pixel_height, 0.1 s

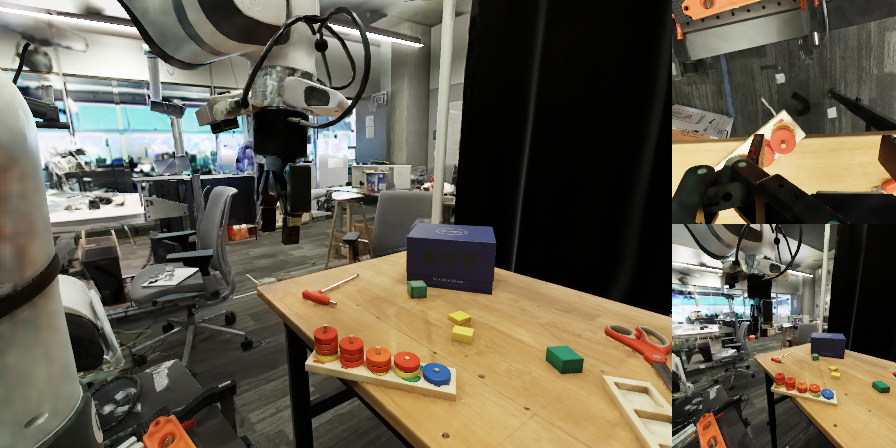R -85 115 455, -9 99 -6, -50 1 87, 80. Camera 319, 0 21 98, 100 2 0

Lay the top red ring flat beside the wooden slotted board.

R294250185501528496500
